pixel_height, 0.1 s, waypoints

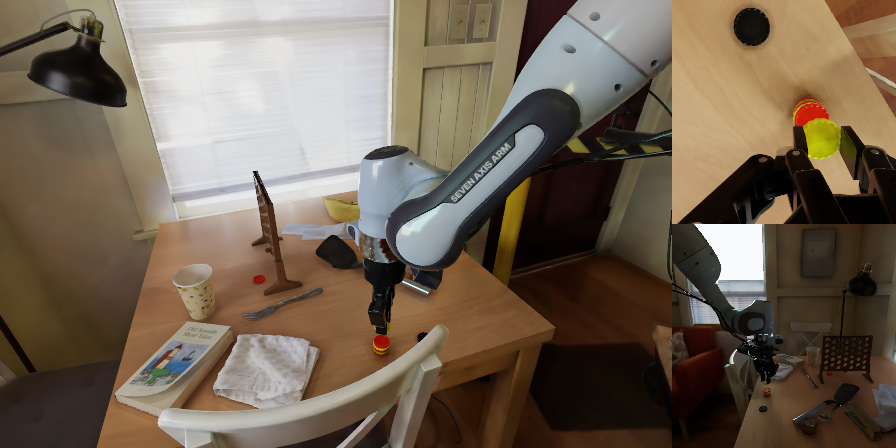R 65 504 526, 0 100 0, -32 0 -95, 31. Camera 584, -3 47 88, 100 6 0

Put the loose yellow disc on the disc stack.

R383327066499500500469
